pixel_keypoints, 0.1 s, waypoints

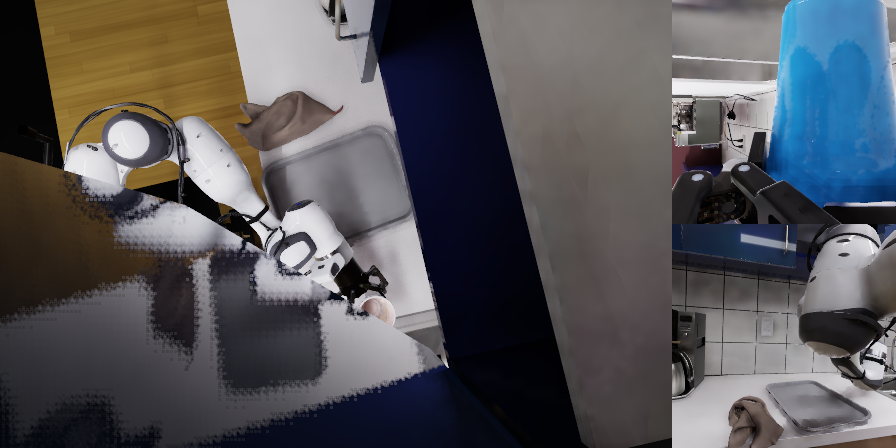R 97 227 1028, 53 79 31, 82 -57 4, 81. Camera 1362, 0 -6 -100

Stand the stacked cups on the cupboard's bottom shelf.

R509554443516628445552591446
